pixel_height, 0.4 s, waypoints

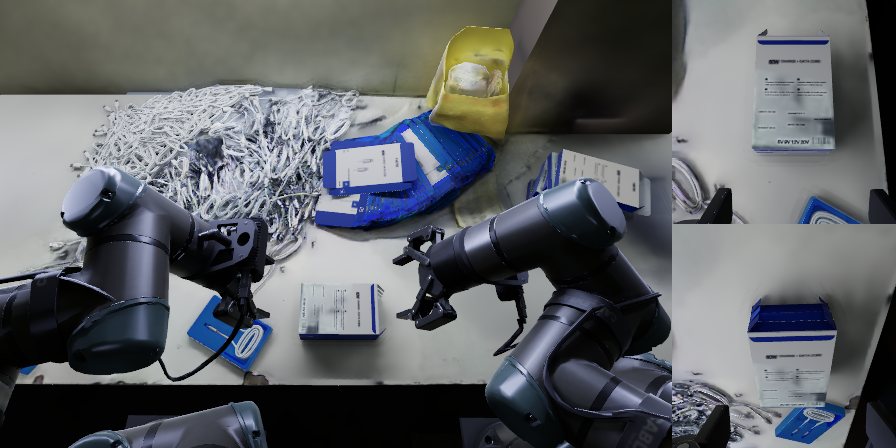R 99 594 196, -50 86 0, -1 0 -100, 88. L -118 595 197, 40 91 -1, 0 0 -100, 87. Camera 768, -1 88 47, 100 1 0

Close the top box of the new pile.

done
